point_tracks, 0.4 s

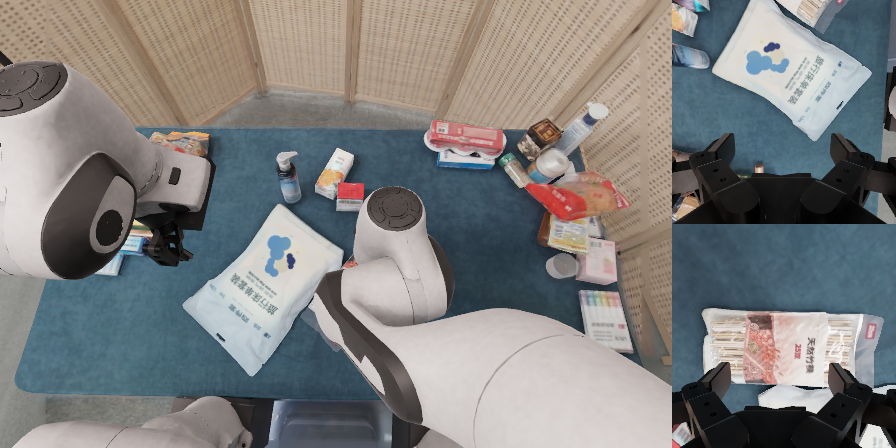R 73 106 750, 0 39 92, -62 73 -30, 85. L -234 7 588, 4 35 94, -9 93 -35, 85. Camera 871, -1 -38 -92
0: (377.3, 257.7, 0.640)
1: (385.9, 256.0, 0.766)
2: (356.2, 294.9, 0.734)
10: (155.0, 197.4, 0.475)
11: (184.7, 259.6, 0.569)
12: (199.2, 199.0, 0.606)

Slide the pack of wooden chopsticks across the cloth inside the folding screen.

0: (369.8, 262.0, 0.673)
1: (379.8, 260.0, 0.799)
2: (350.1, 296.6, 0.768)
